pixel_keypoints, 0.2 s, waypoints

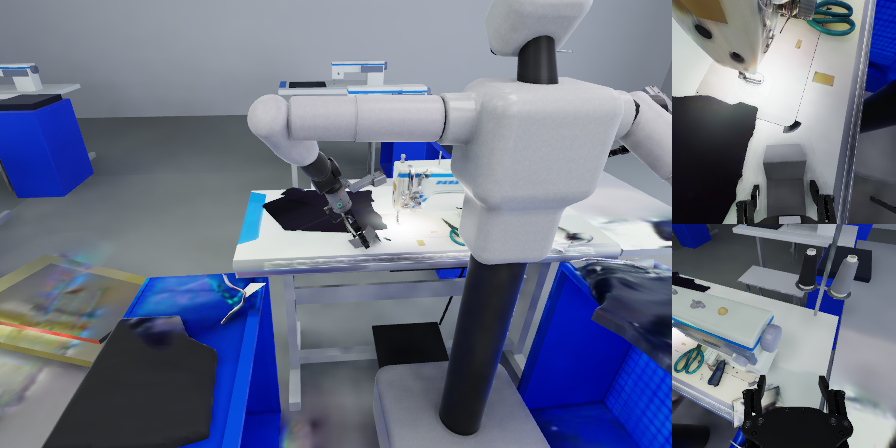R 804 -205 1131, -36 14 92, 90 -20 39, 70. L 77 48 1218, 39 71 59, 40 45 -80, 69. Camera 645, 0 -87 -48

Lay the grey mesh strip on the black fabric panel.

L510481500529529510520516490
